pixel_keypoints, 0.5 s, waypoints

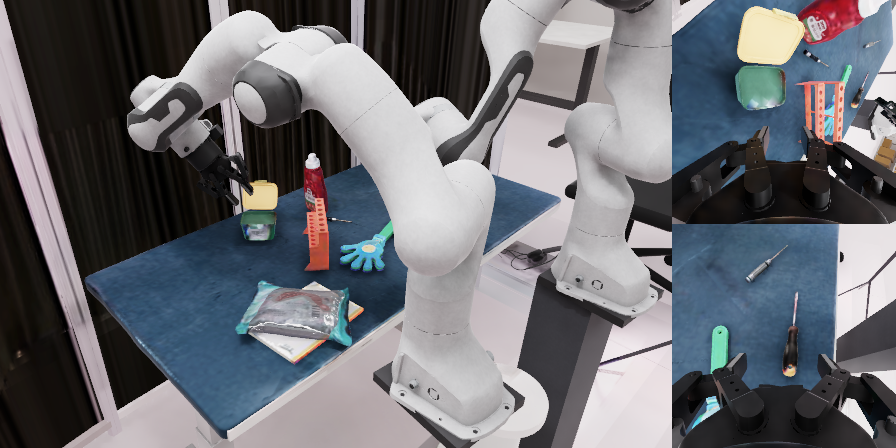R 225 -28 1293, 36 51 78, 80 26 -54, 85. L -235 -74 1303, 60 70 39, 80 -51 -32, 40. Camera 735, 0 -87 -50

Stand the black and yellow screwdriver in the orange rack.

R585464510580490513619513506 L371401500413447501397464499
